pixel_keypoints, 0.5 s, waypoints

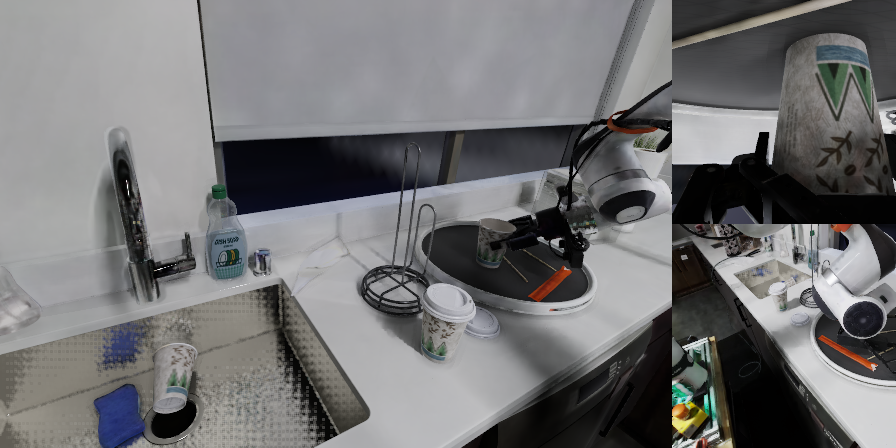R 410 42 859, -79 31 53, -42 36 -83, 78. Camera 462, 4 -91 -41

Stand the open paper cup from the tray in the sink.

R718470453664486454664504458
